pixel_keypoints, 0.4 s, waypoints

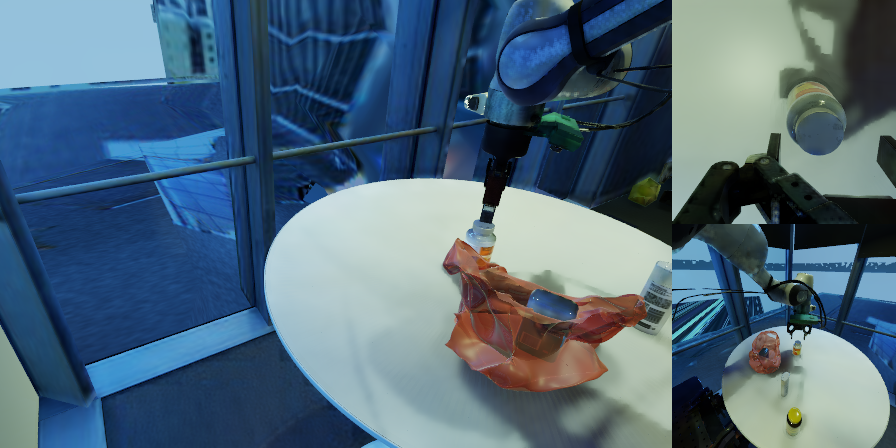R 280 -24 734, -4 88 48, -39 43 -81, 72. Camera 448, 4 -87 -48

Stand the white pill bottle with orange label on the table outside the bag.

R675336460660426463656451466
